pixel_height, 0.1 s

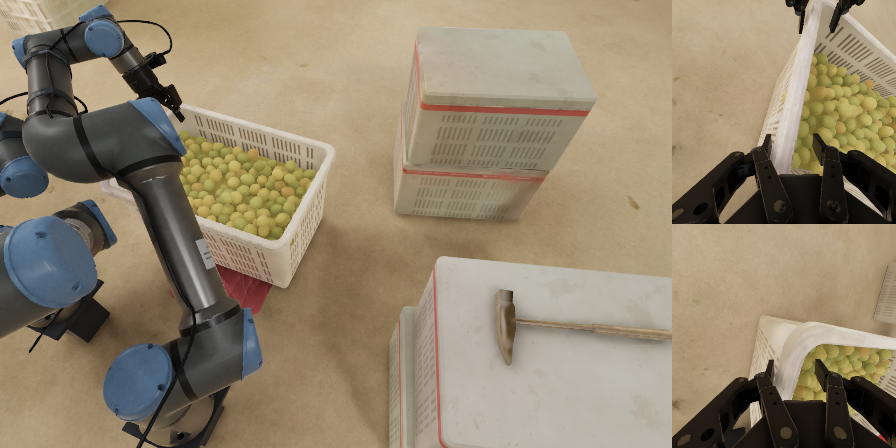R -476 797 927, 39 90 -20, 91 -41 -8, 56. L -558 792 720, 41 83 37, 91 -41 -9, 56. Camera 1073, 0 82 57, 100 0 0

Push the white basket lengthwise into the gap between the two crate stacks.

R174120279500500500501 L124173281500500500499
